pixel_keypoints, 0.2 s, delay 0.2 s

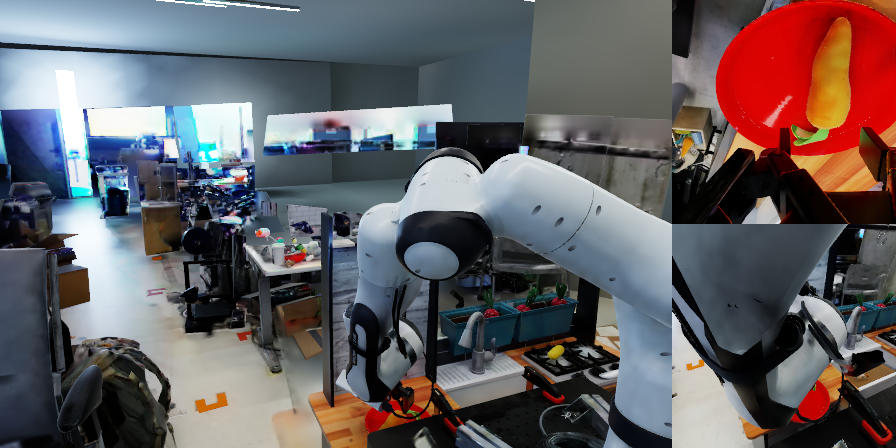R 155 460 1062, 31 81 49, -69 -16 70, 55. Camera 763, 0 -98 -22

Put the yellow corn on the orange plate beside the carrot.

R573702527593759523572742517
